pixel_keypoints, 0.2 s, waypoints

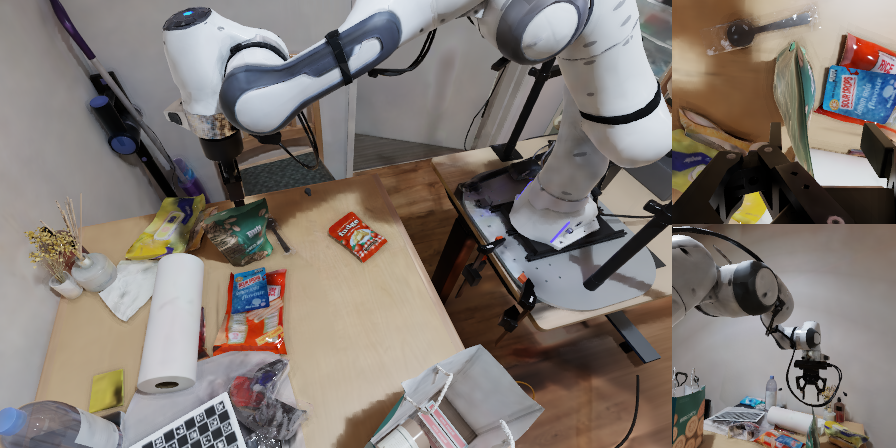R -212 -67 752, -2 63 78, 35 73 -58, 61. Camera 788, 0 -64 -77

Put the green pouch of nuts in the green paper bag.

R387385500397436497405470502
